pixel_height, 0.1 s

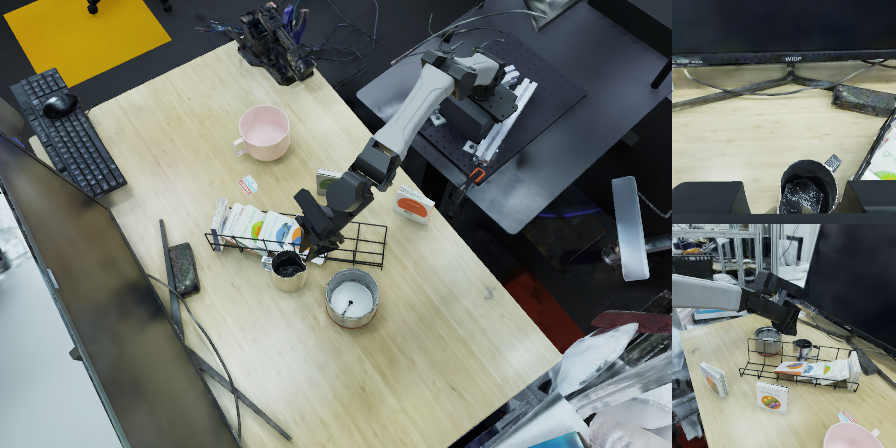R -58 1111 491, -71 54 -46, -54 1 84, 22. Camera 1245, 0 89 45, 100 0 0

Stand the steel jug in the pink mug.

R303265112502500498499
